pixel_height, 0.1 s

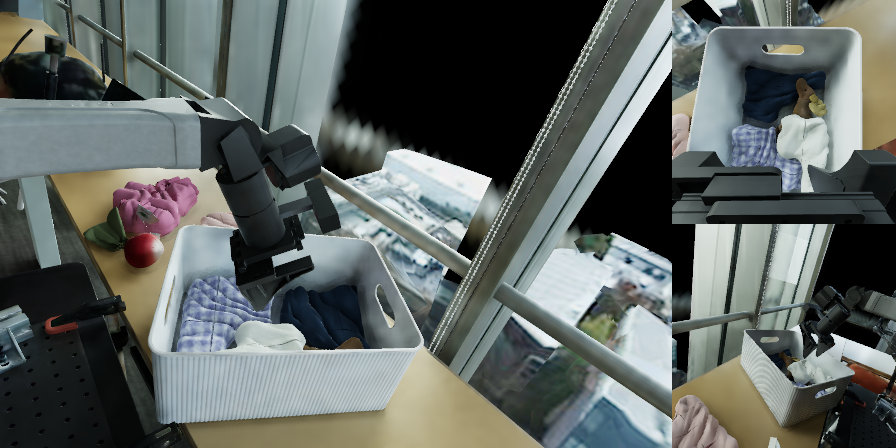R -38 368 424, 39 90 19, 30 7 -95, 74. Camera 537, 12 48 87, 97 -23 0

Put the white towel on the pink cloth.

R258291166496502498499
